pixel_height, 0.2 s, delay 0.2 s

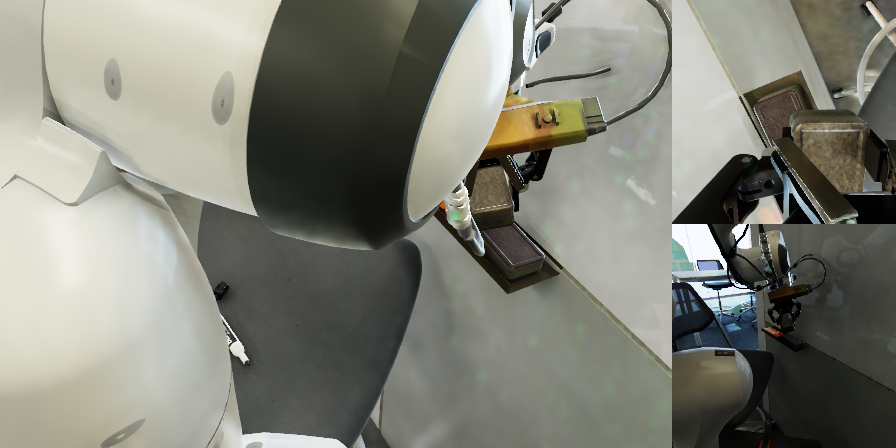R 176 529 640, 20 98 5, -98 20 -1, 51. Camera 765, 0 66 75, 100 0 0

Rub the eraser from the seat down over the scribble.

R499233190498500505460
